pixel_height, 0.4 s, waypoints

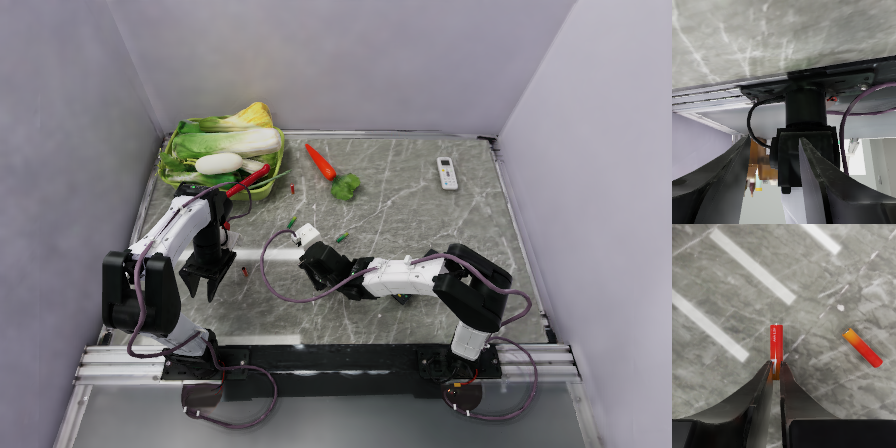R -41 909 409, -49 67 55, 74 -1 67, 9. L -290 833 320, -10 93 -35, 96 1 -27, 41. Camera 953, 2 85 52, 100 -2 0

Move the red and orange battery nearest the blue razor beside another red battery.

R312270048503503504491 L204292121500500500499
